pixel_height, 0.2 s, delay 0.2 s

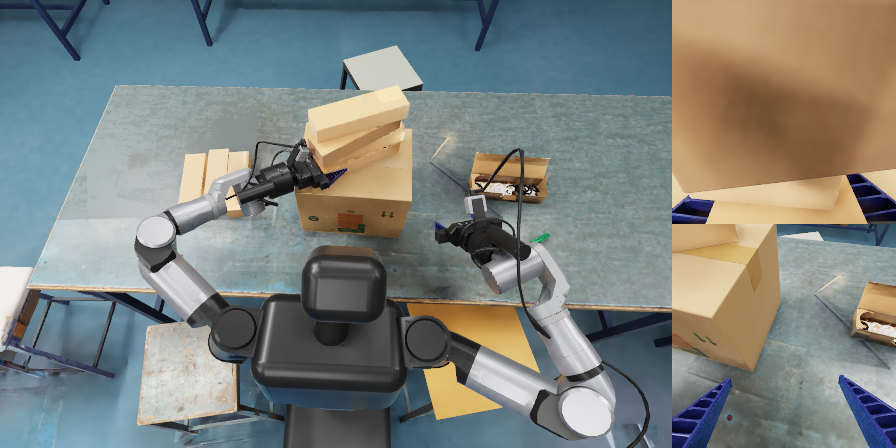R 316 879 464, -17 61 77, 98 1 21, 103. L -1 864 654, 89 6 44, 45 -2 -89, 74. Camera 1143, -1 89 46, 100 1 0

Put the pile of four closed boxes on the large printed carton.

L338160278500499501460
